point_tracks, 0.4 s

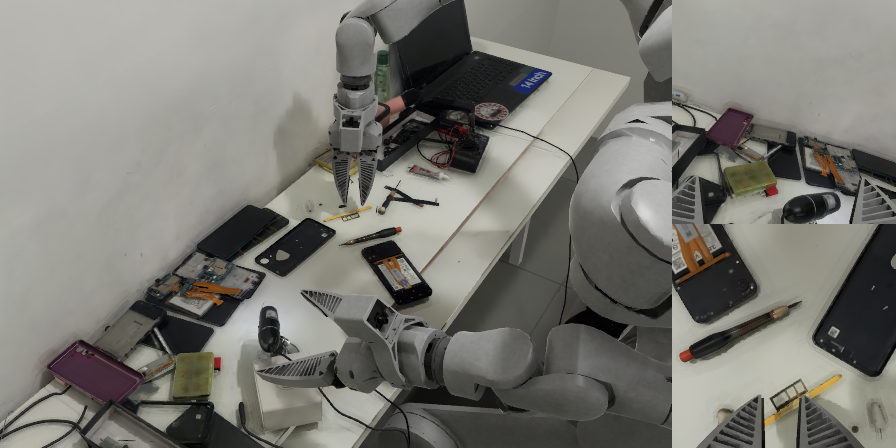R 36 -55 1449, 0 84 54, -99 -6 10, 27. L -67 151 987, -77 -2 64, 43 -76 49, 119. Camera 926, -1 -78 -63
0: (354.9, 143.1, 1.384)
1: (365.8, 197.5, 1.447)
2: (342.4, 196.1, 1.451)
10: (356.0, 345.5, 0.911)
11: (309.6, 293.4, 1.021)
12: (262.9, 377.8, 0.953)

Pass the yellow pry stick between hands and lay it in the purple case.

0: (362.4, 137.9, 1.387)
1: (368.6, 194.9, 1.444)
2: (348.8, 186.4, 1.467)
